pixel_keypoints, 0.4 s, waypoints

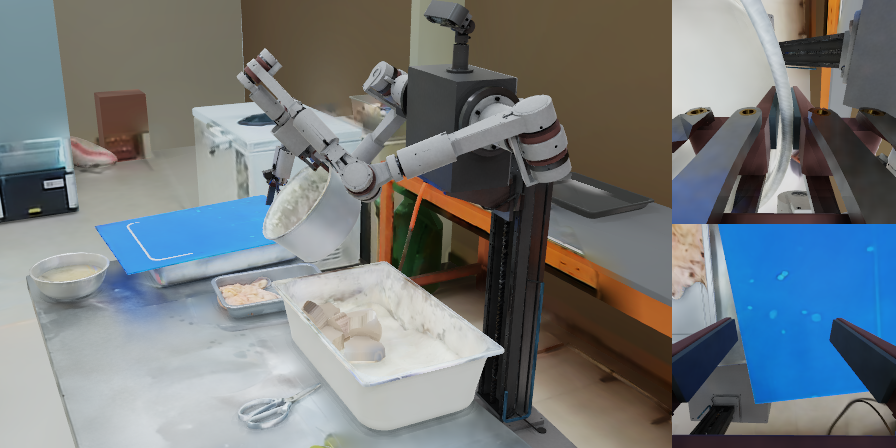R -194 -45 2265, -23 95 23, -34 -30 89, 78. L 2 -125 1816, 65 62 44, 70 -71 -3, 8. Camera 915, 0 -94 -34

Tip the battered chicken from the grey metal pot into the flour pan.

R445422500 L446405489469462496463468492
